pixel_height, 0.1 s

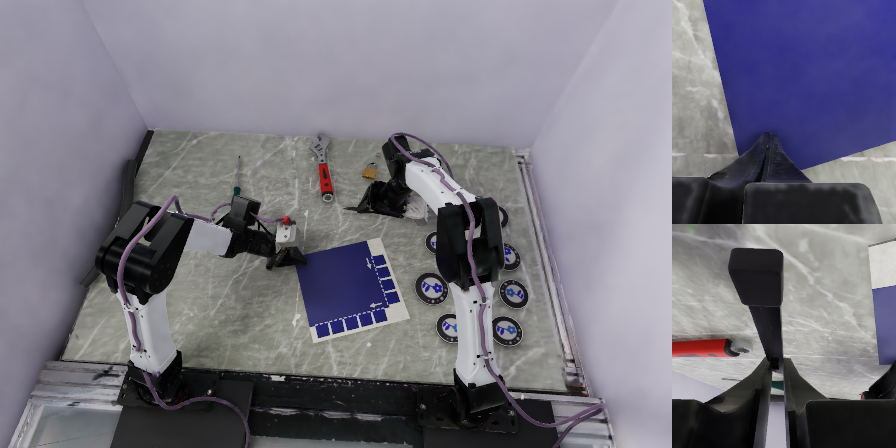R 79 862 588, -28 95 13, -16 8 -98, 9. L -75 900 458, 92 40 -3, -4 1 -100, 0. Camera 920, 1 85 53, 100 -1 0

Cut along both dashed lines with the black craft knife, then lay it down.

R364210054500500500491 L299266000493496509500
